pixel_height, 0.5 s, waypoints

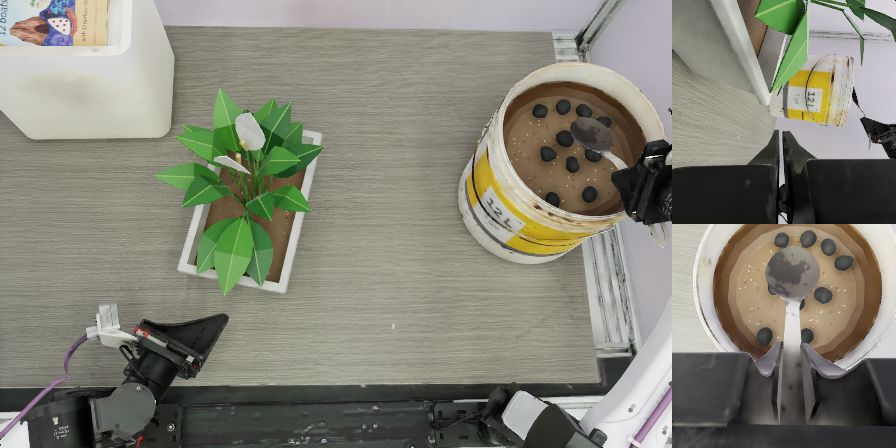R 407 710 307, -17 56 81, 98 2 19, 15. L -138 897 145, 42 22 88, 16 -97 16, 0. Camera 1054, 4 95 31, 100 -4 0

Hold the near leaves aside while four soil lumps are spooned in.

R628168352505496499485 L216320157500499501500
